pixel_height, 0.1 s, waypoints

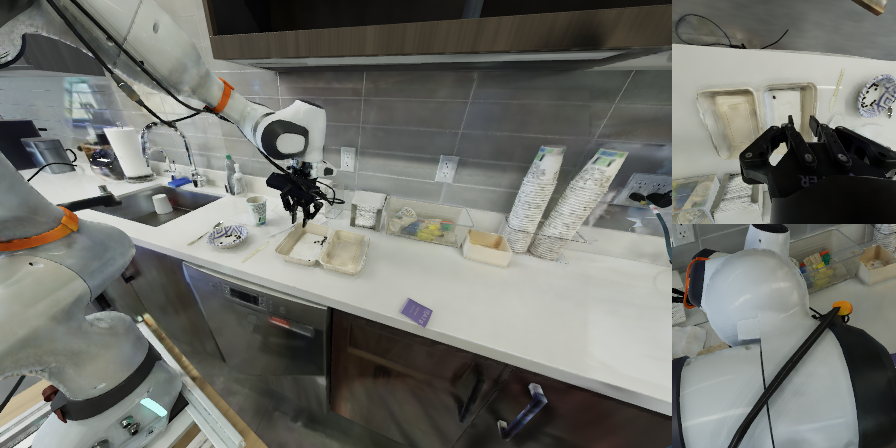R -109 339 618, -14 99 9, -94 -16 31, 34. Camera 492, 1 49 87, 100 -3 0

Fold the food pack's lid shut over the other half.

R314227145496500504499
